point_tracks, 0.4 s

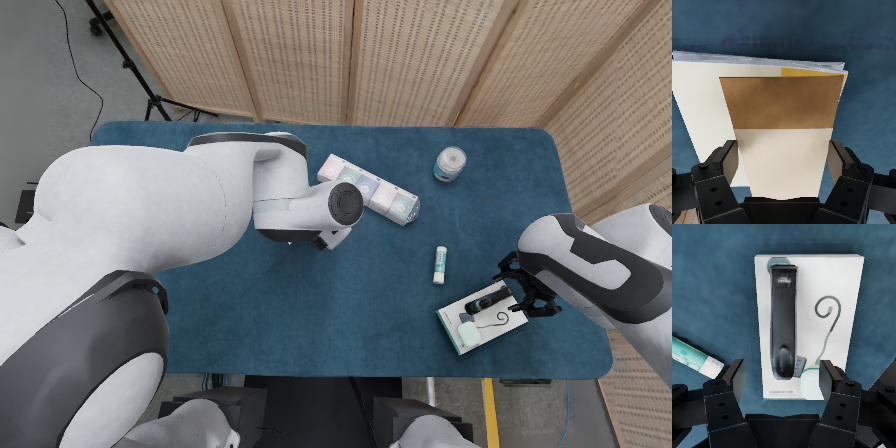R 367 148 739, -24 45 86, 39 86 -34, 54. L -106 -29 852, -38 1 93, -68 67 -29, 64. Camera 858, 2 -38 -92
0: (550.5, 274.6, 0.636)
1: (497.6, 277.1, 0.751)
2: (516.8, 308.8, 0.726)
10: (307.8, 210.0, 0.741)
11: (280.8, 223.6, 0.840)
12: (305.1, 201.3, 0.864)

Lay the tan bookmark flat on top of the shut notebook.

0: (550.5, 274.5, 0.636)
1: (497.6, 277.2, 0.751)
2: (516.7, 308.8, 0.726)
10: (310.5, 205.9, 0.785)
11: (286.4, 216.3, 0.887)
12: (308.2, 199.3, 0.907)
